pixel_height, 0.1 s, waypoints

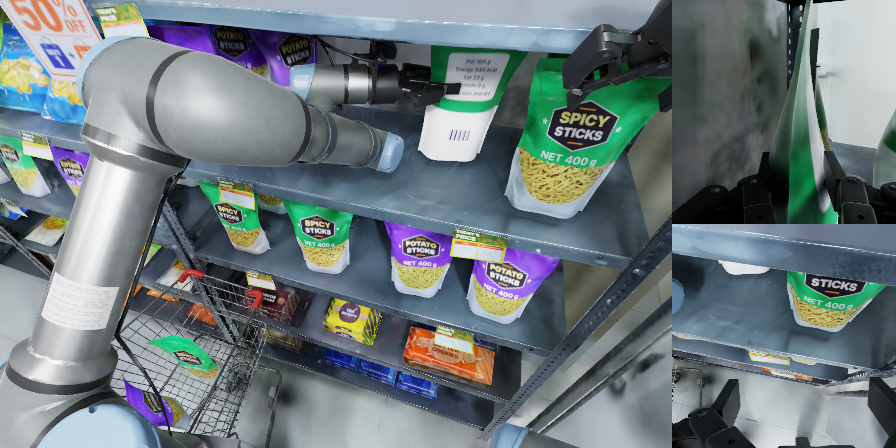R 295 235 376, 6 88 48, 99 0 -13, 88. L 210 379 714, 99 9 8, 8 0 -100, 38. Camera 559, -5 74 67, 100 6 0

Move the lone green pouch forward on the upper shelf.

L451093182500468500462
